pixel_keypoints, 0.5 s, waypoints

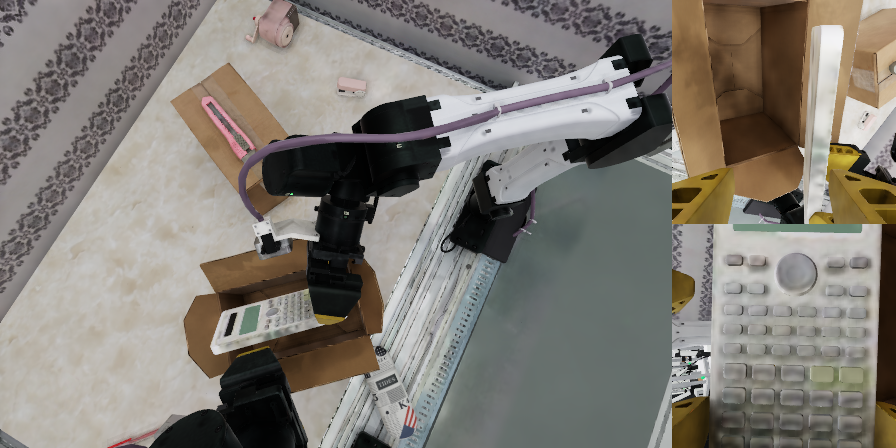R -16 97 476, -20 93 32, -9 -34 94, 77. L -74 174 407, -11 -28 95, -26 -92 -30, 45. Camera 767, -2 -21 -98

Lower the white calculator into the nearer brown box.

R507482492489628536486594455 L429848487428663483446736492
